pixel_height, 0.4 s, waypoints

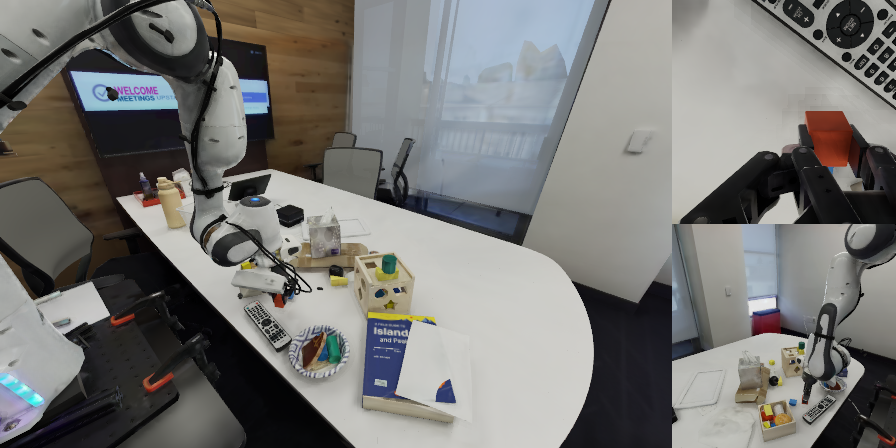R -176 545 611, 4 99 14, -97 1 23, 29. Camera 591, 0 43 90, 100 1 0

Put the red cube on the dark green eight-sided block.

R312264177501531501472
